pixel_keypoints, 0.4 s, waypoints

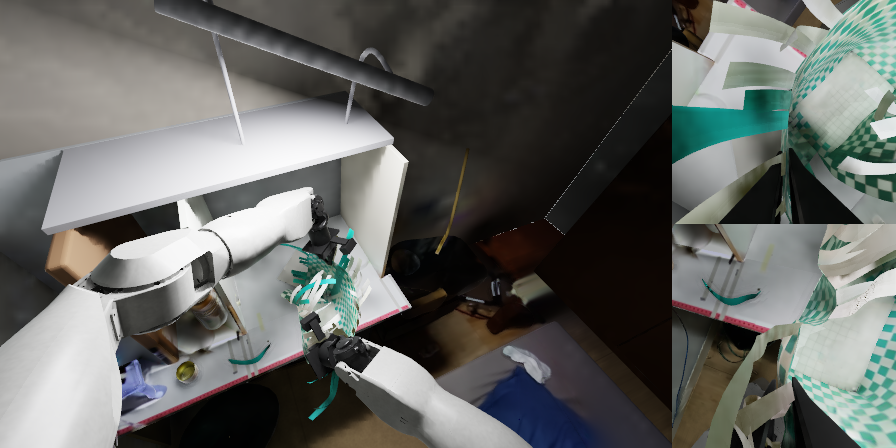R -55 338 800, -44 29 85, 75 -41 53, 13. L -21 112 905, 24 76 60, -49 63 -60, 6. Base. Camera 958, 0 -67 -74

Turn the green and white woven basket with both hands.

R487695508467691515473684505 L482511507490559507493554501 B500500500
